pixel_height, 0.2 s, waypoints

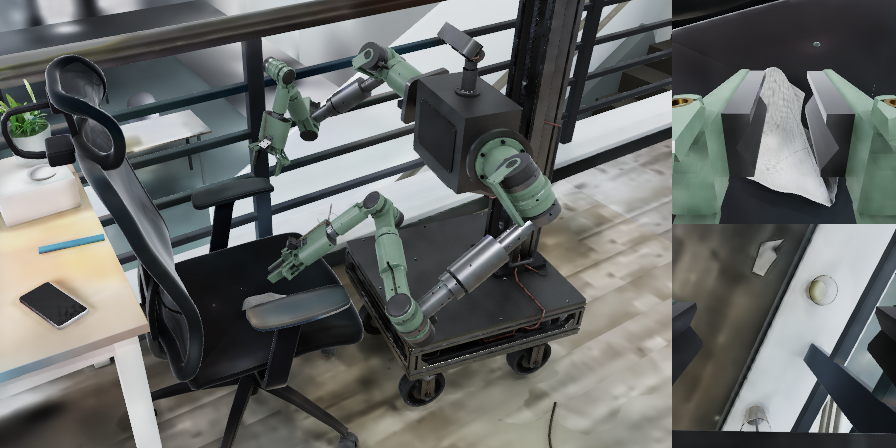R -235 1135 1977, -25 96 -8, -82 -17 54, 75. L -160 1114 1402, -76 65 -3, -4 0 100, 20. Camera 1718, 0 56 83, 100 0 0

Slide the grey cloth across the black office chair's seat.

R265170583500500500500 L277274601500499496540
